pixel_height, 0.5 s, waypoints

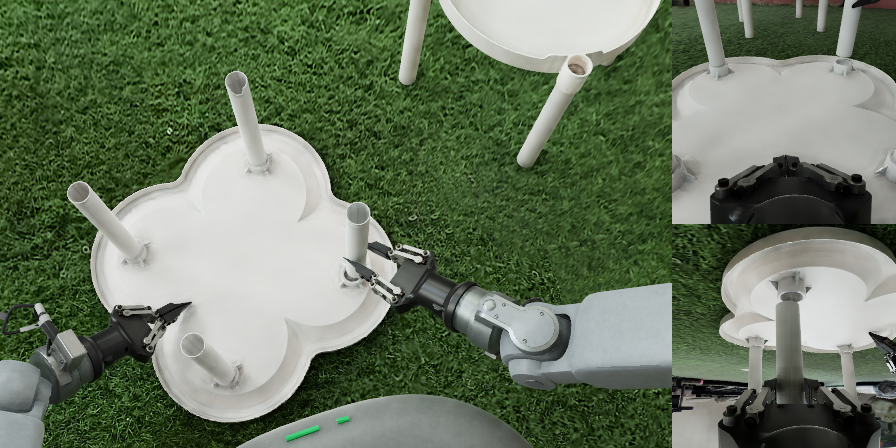R 29 1106 319, -75 42 52, -57 1 -82, 28. L -231 1226 270, 66 53 54, 63 1 -78, 0. Camera 1248, 0 95 31, 100 0 0

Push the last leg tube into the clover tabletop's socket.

R353256133500500500472
